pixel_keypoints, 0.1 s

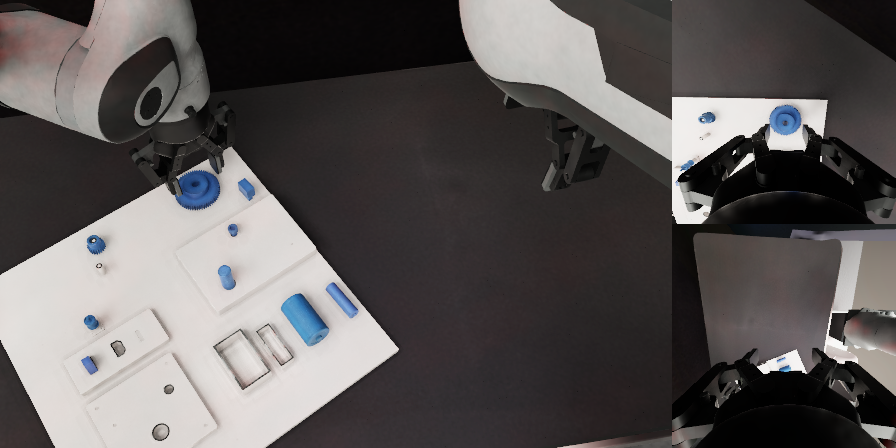R 176 -74 609, 1 50 87, 23 84 -49, 85. L -186 -67 911, 0 52 85, 80 -51 31, 52. Camera 797, 0 -52 -85

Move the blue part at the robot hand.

L341338504380409503337445504
